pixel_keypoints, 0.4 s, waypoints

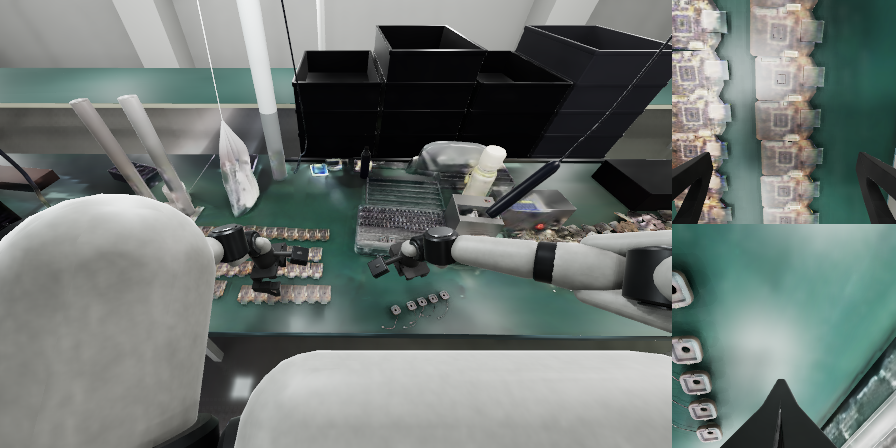R 190 142 726, 1 61 80, -31 -76 58, 0. L -156 151 700, 21 68 70, -2 72 -69, 89. Base. Camera 694, 0 -69 -72

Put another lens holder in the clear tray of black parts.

R576544492572591474561564508 L426542500441608501447557500 B499500500
